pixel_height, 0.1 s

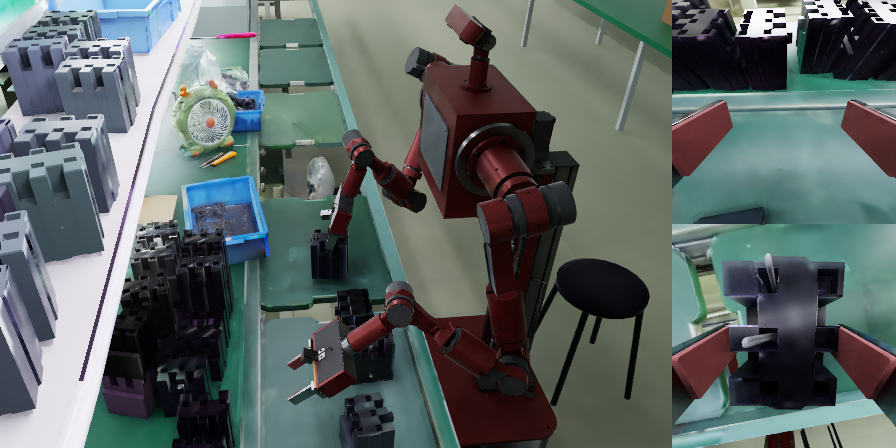R -14 1028 1433, -31 95 3, 9 -1 100, 77. L -89 1027 889, -77 63 -7, -9 1 100, 91. Camera 1171, 0 56 83, 100 0 0

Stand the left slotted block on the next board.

R323243156500503500459 L296381142500500500500
